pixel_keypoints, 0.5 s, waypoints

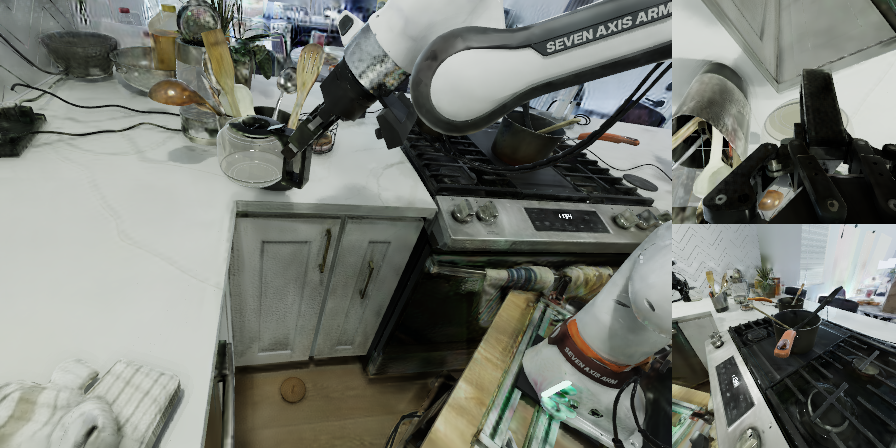R -70 -129 550, -65 46 60, -33 54 -77, 30. Camera 451, 16 -76 -63

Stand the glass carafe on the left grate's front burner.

R618326582567383573561387621
